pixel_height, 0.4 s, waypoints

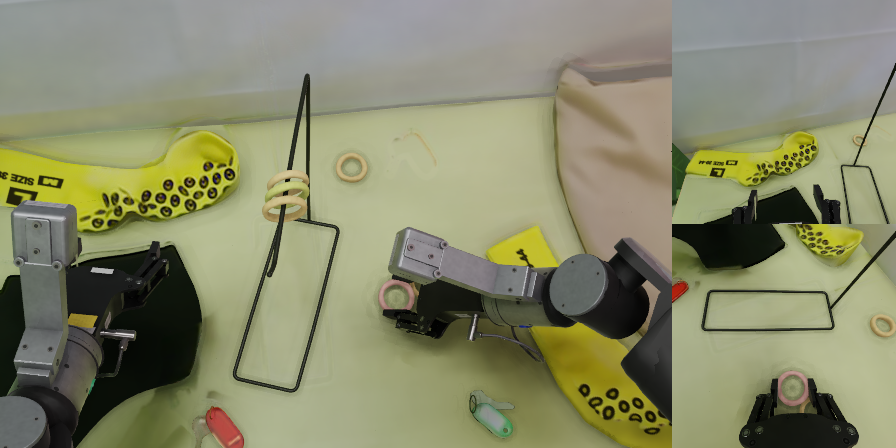R 73 961 272, -64 74 21, 28 -3 96, 36. L -218 819 276, 6 59 81, 100 1 -8, 70. Camera 983, 0 94 35, 100 0 0

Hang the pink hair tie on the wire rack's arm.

R380301116543517522488
